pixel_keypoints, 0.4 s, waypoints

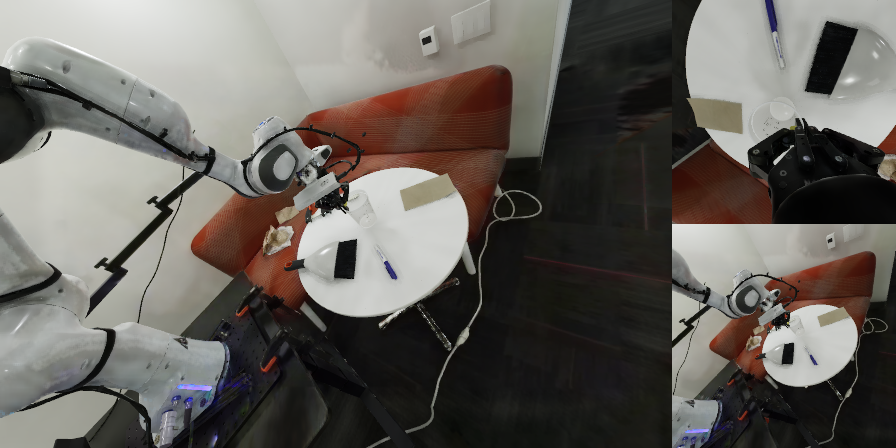R 30 -49 743, 58 54 61, -81 45 38, 5. Camera 574, -48 -60 -64

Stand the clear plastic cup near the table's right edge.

R481439480506474485503477480
